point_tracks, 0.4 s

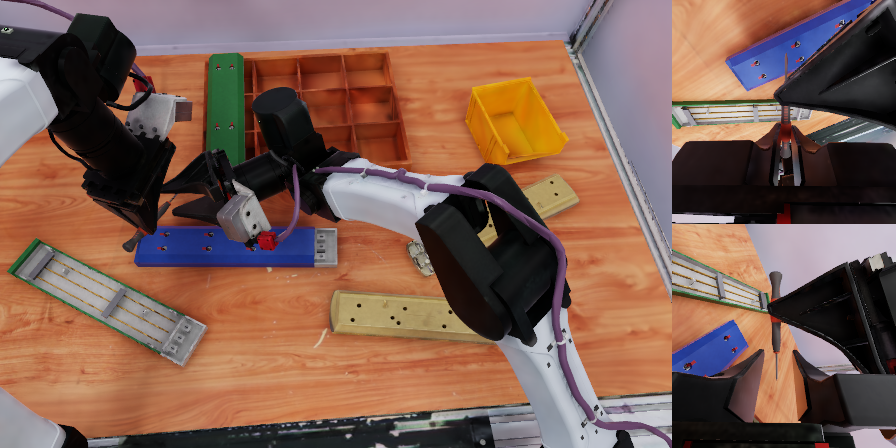R -218 -31 648, -90 42 -12, -26 -73 -63, 35. L -245 -6 620, 16 43 89, 93 24 -29, 13. Camera 697, 2 -46 -89
0: (256.7, 165.7, 0.663)
1: (184.5, 216.6, 0.666)
2: (165.4, 185.5, 0.631)
10: (89.3, 170.8, 0.514)
11: (157.6, 222.6, 0.616)
12: (136.5, 216.6, 0.625)

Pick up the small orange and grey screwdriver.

0: (251.0, 170.5, 0.661)
1: (179.1, 222.1, 0.664)
2: (159.2, 190.9, 0.628)
10: (89.5, 170.6, 0.514)
11: (153.4, 221.1, 0.618)
12: (140.9, 217.5, 0.624)
